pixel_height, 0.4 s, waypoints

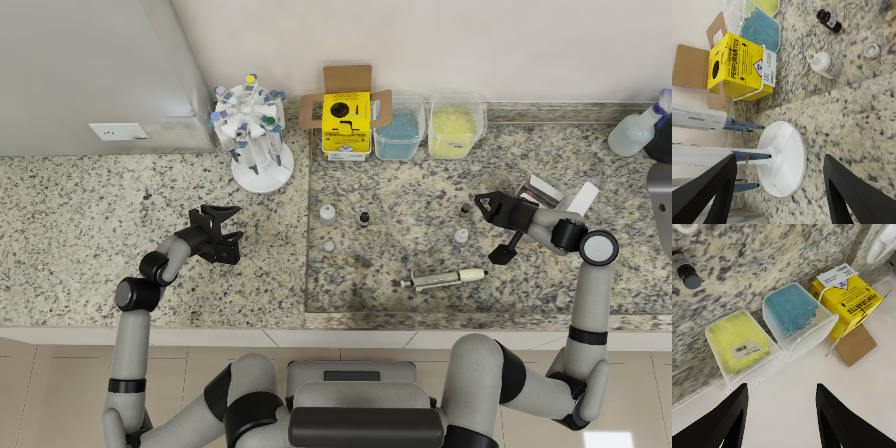R 307 1022 428, -50 62 60, -81 -58 -7, 43. L -224 1015 380, 67 50 55, -1 74 -67, 57. Camera 1242, -1 94 35, 100 1 0

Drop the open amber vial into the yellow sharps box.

R482191172470507477495 L277219174471486457499
